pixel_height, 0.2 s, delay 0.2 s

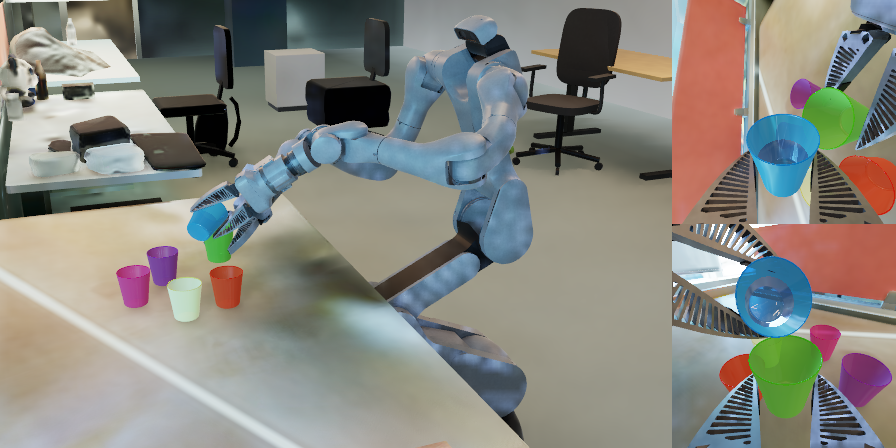R -286 694 1757, -52 47 -71, -81 0 59, 73. L -304 609 1692, -83 56 0, 55 82 16, 75. Base. Camera 813, 0 34 94, 100 0 0

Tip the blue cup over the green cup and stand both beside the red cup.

R220244119500500500489 L206217209475516499489 B500500500
